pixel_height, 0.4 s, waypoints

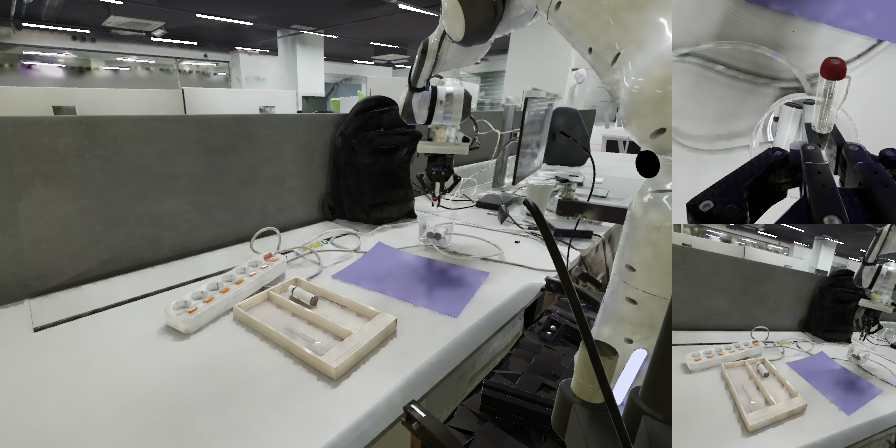R 301 266 1030, -4 99 -12, -93 0 35, 13. Camera 407, 0 31 95, 100 0 0

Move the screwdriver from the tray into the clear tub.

R435221082500500500487
